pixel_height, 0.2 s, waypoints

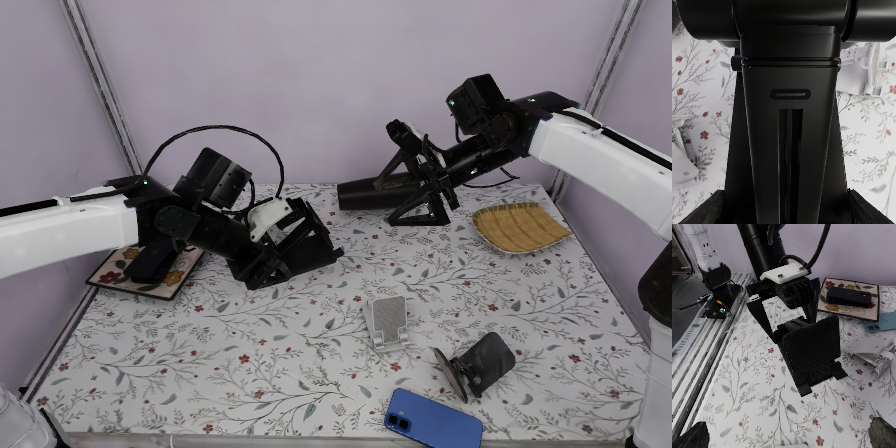R 75 367 489, -89 44 -13, -13 3 99, 94. L -108 481 473, 52 78 35, 47 8 -88, 71. Camera 668, -1 65 76, 100 1 0

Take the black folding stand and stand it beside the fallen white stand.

R411210288483512493501 L268261179503478494459
